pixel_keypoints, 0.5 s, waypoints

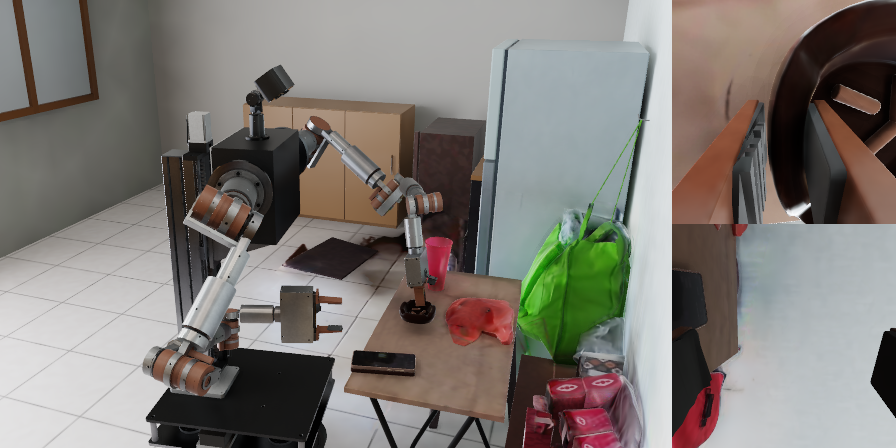R 3 234 1669, 100 1 -2, 0 -94 -33, 72. L 249 225 1909, 12 98 15, -27 17 -95, 15. Base. Head 0 54. Camera 941, 0 -94 -34

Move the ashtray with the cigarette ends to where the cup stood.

R455635500501661501501609499 L582543496585603499586600492 B500500500 E500499
